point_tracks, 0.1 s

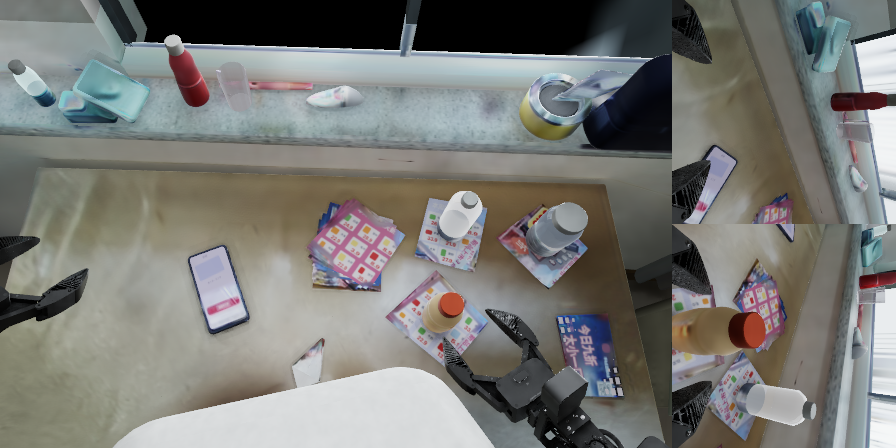R 213 164 785, -46 -57 68, 86 -48 18, 84. L -404 43 711, 39 -42 82, 87 46 -18, 92. Camera 895, 0 -36 -93
0: (516.0, 380.3, 0.704)
1: (438.3, 339.3, 0.775)
2: (488.9, 306.9, 0.794)
10: (-11.6, 296.3, 0.613)
11: (96.6, 270.6, 0.701)
12: (39.5, 235.3, 0.721)

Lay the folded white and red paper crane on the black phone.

0: (542.4, 391.7, 0.666)
1: (458.0, 351.2, 0.743)
2: (509.9, 316.5, 0.763)
10: (30.1, 312.8, 0.627)
11: (131.4, 292.4, 0.715)
12: (81.2, 254.3, 0.737)
